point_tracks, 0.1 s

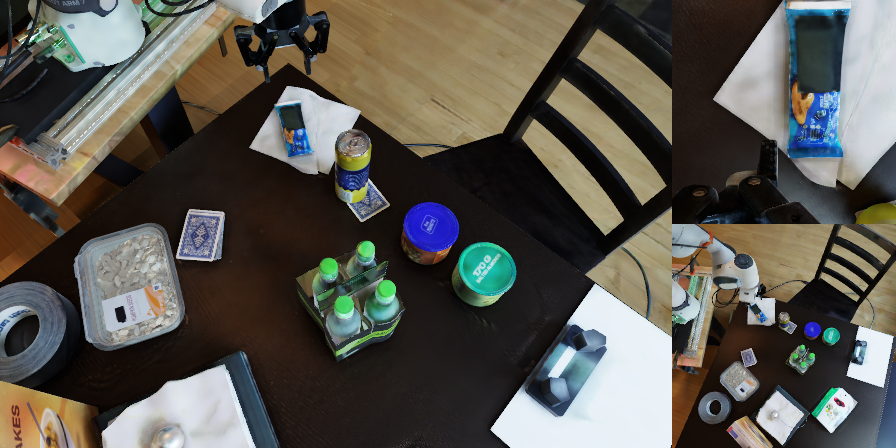R -80 -250 820, 0 46 89, 97 -21 11, 64. Camera 774, 0 -46 -89
0: (279.9, 10.4, 0.714)
1: (261.9, 76.1, 0.816)
2: (311.9, 67.1, 0.825)

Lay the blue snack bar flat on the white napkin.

0: (279.8, 9.8, 0.713)
1: (261.9, 75.8, 0.815)
2: (311.9, 66.6, 0.824)
